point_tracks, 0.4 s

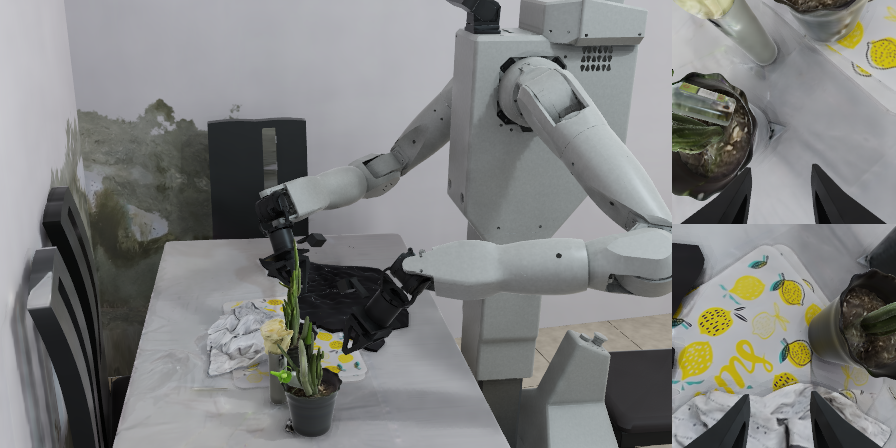R -89 153 1824, 32 92 -24, -52 -4 -86, 37. L 32 248 1558, -53 74 41, 59 -3 81, 37. Camera 914, 0 -94 -34
0: (282.8, 241.9, 1.853)
1: (304.8, 288.5, 1.848)
2: (291.4, 289.2, 1.799)
10: (385.4, 305.6, 1.508)
11: (359.9, 344.8, 1.581)
12: (343.8, 349.1, 1.535)

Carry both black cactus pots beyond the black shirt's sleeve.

0: (269.0, 251.9, 1.770)
1: (294.4, 297.6, 1.791)
2: (287.6, 301.6, 1.741)
10: (382.6, 307.2, 1.492)
11: (359.1, 348.5, 1.562)
12: (343.3, 351.8, 1.524)
